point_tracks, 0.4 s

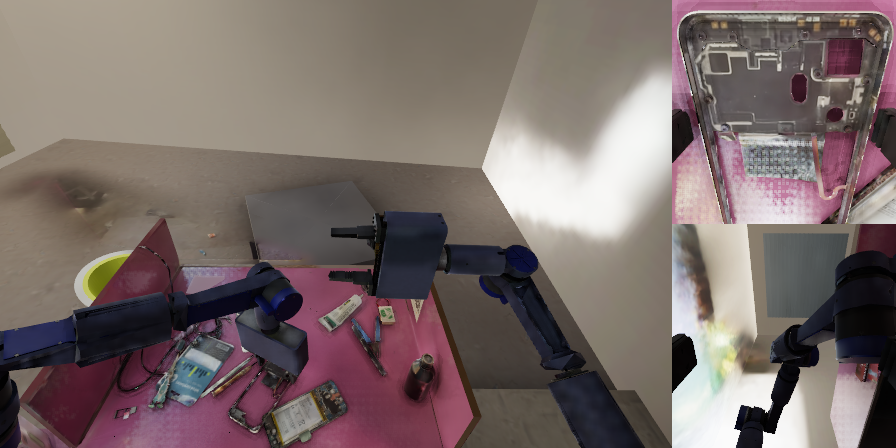R 4 49 496, -100 -3 -2, -4 80 59, 82. L -131 325 717, -1 82 57, 89 27 -37, 82. Base. Camera 710, 3 -81 -59
0: (415.5, 258.1, 0.498)
1: (340.0, 229.6, 0.466)
2: (337.2, 278.7, 0.526)
10: (271.7, 335.4, 0.649)
11: (296.5, 379.0, 0.698)
12: (259.3, 359.2, 0.737)
base: (0.000, 0.000, 0.000)

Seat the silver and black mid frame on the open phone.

0: (415.5, 258.0, 0.498)
1: (340.0, 229.8, 0.466)
2: (337.2, 278.6, 0.526)
10: (272.1, 336.8, 0.652)
11: (296.7, 380.1, 0.701)
12: (259.6, 360.4, 0.739)
base: (0.000, 0.000, -0.001)
